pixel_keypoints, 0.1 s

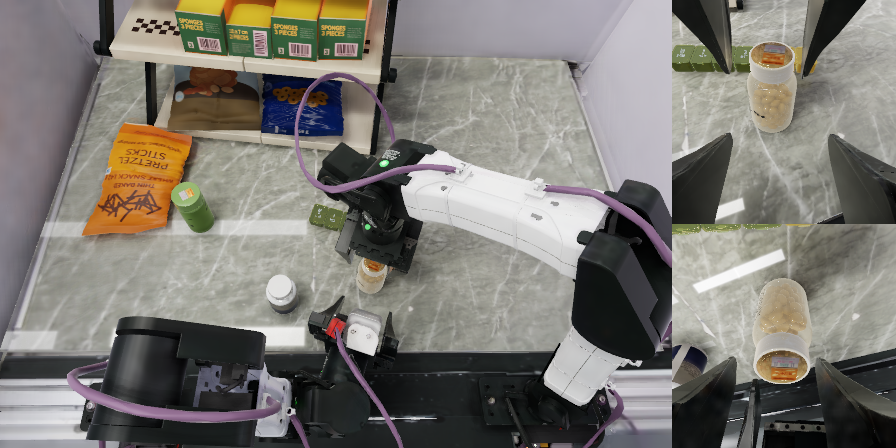R 60 60 710, 5 30 95, 94 31 -15, 64. L 46 137 692, 32 -81 49, 95 27 -18, 77. Camera 755, 2 -45 -89

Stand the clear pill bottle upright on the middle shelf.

R549505421514522434569546439 L505737500559641499499612501
